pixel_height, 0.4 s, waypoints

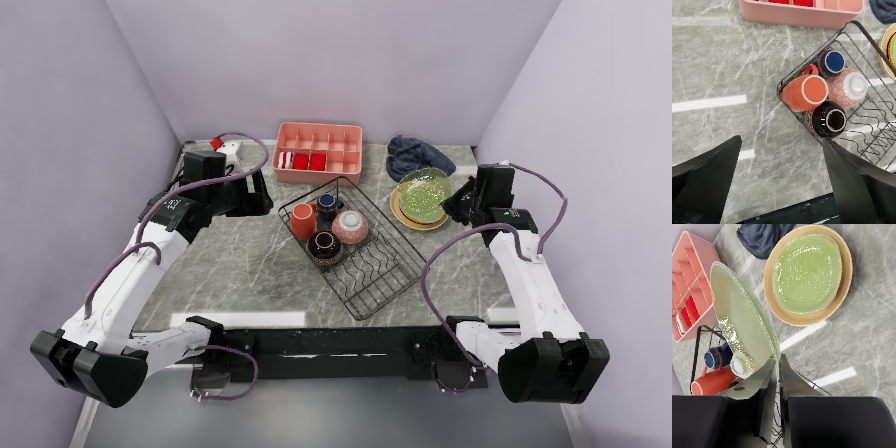R 299 638 449, 3 65 76, 73 51 -46, 5. L -188 599 419, 26 64 72, 96 -25 -13, 86. Camera 857, 2 86 51, 100 -2 0

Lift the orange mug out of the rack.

R440206110501532542495 L295197200463517532500
